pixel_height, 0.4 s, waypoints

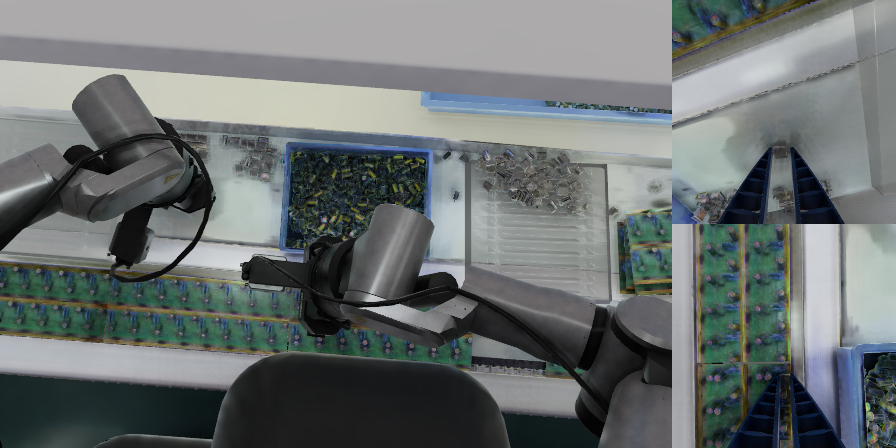R -38 1122 134, -34 94 3, 8 -1 100, 9. L -210 1112 266, 0 100 1, -92 0 38, 18. Camera 1127, 0 98 20, 100 0 0

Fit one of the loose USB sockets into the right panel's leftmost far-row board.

R307291005500500500491 L182193013500500500498
